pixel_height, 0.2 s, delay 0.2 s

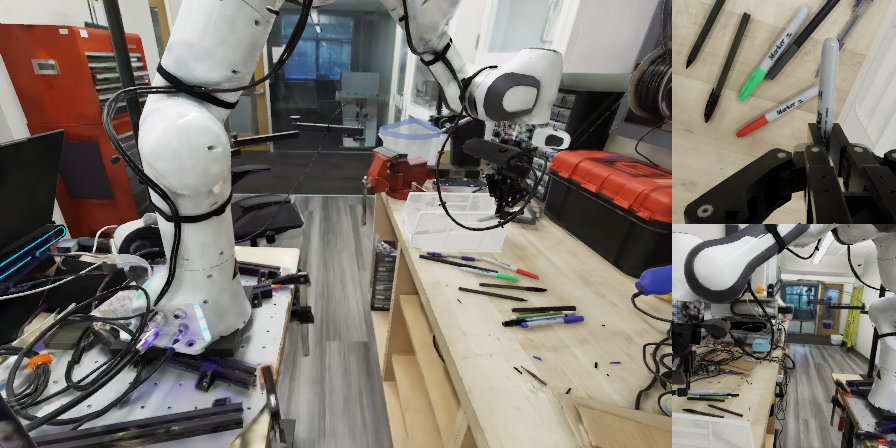R 406 321 707, 4 100 2, -30 -1 95, 11. Camera 469, 1 45 89, 100 -2 0

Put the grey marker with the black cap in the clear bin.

R489200154499489499489
